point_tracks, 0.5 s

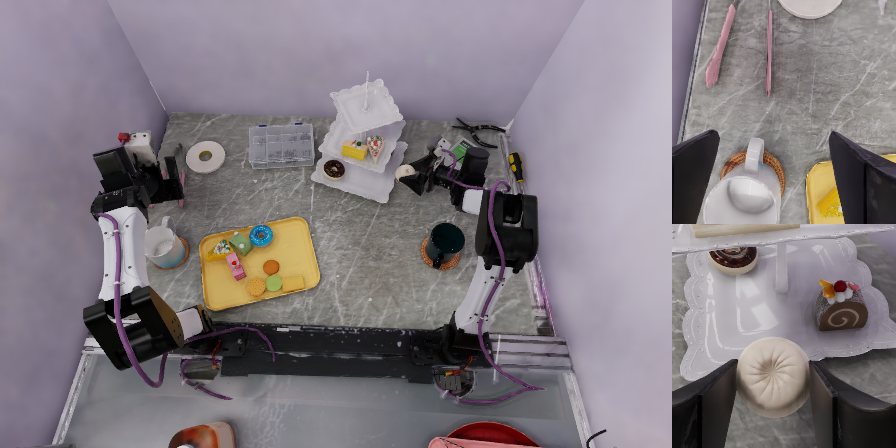R 205 -149 1074, -84 -38 39, 52 -76 38, 53. L -427 -90 919, -11 -38 92, 99 -11 7, 82. Camera 972, 1 -46 -89
0: (447.5, 186.4, 1.028)
1: (401.7, 181.2, 1.060)
2: (413.2, 163.0, 1.088)
10: (144.3, 203.4, 0.809)
11: (183.1, 184.9, 0.923)
12: (140.3, 189.2, 0.915)

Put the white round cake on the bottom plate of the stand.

0: (430.9, 177.6, 1.058)
1: (387.6, 171.3, 1.090)
2: (397.1, 156.5, 1.114)
10: (144.2, 203.4, 0.809)
11: (183.1, 184.9, 0.923)
12: (140.3, 189.2, 0.915)
